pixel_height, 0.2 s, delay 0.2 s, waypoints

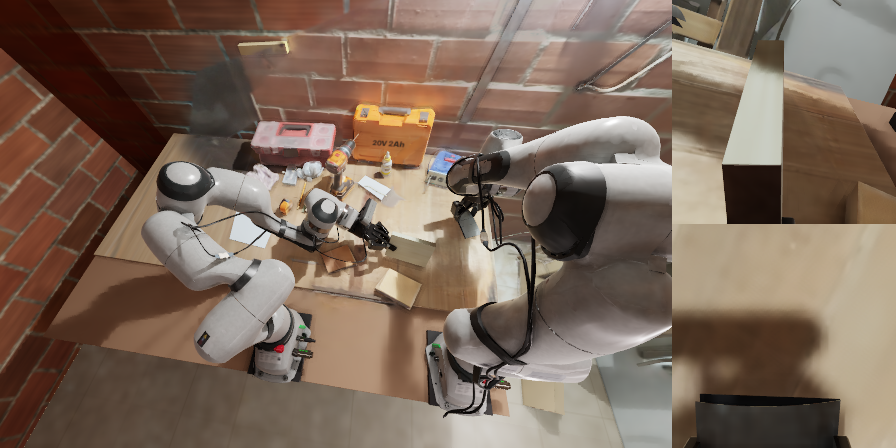R 421 839 510, 1 100 -10, 96 1 27, 63. L 148 858 407, 84 37 -41, -29 -32 -90, 20. Camera 929, -6 86 51, 100 7 0

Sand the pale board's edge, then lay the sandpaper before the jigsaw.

R463219016497513499459 L399243091455479536480
